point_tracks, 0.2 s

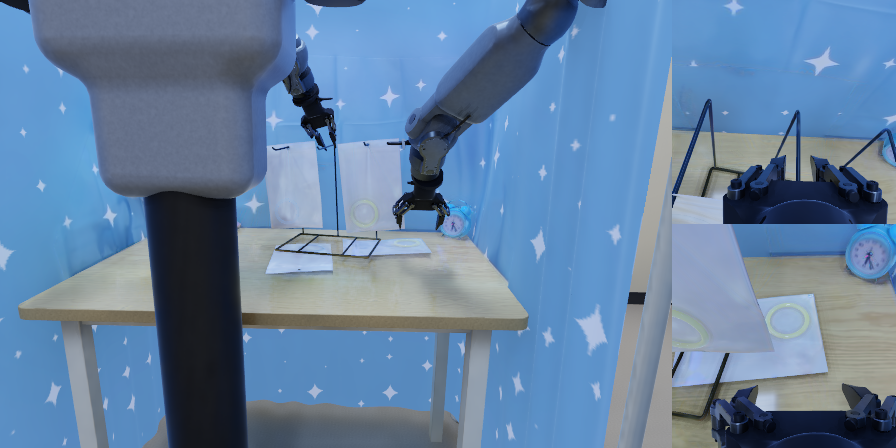R 208 10 1044, 4 65 76, 100 2 -7, 89. L -17 -219 1166, 32 59 74, 95 -23 -23, 28. Camera 339, 0 -97 -23
0: (423.7, 194.7, 0.953)
1: (396.4, 227.6, 1.048)
2: (440.1, 228.3, 1.040)
10: (314.9, 113.0, 1.077)
11: (338.3, 144.2, 1.160)
12: (322.1, 148.9, 1.171)

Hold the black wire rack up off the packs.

0: (423.8, 194.6, 0.953)
1: (396.4, 227.5, 1.048)
2: (440.1, 228.2, 1.040)
10: (315.0, 113.2, 1.077)
11: (337.6, 144.6, 1.161)
12: (322.8, 148.8, 1.171)
